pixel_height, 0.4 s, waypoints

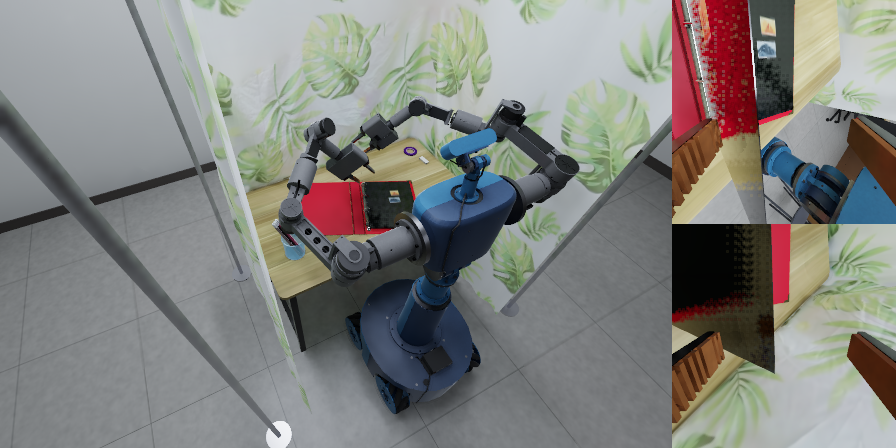R 103 917 1171, -75 67 -3, -67 -75 -3, 68. L 116 926 999, 69 72 8, 72 -69 3, 68. Camera 1166, 0 78 63, 100 0 0

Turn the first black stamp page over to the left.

R363145258499500497500 L360177234500500500501
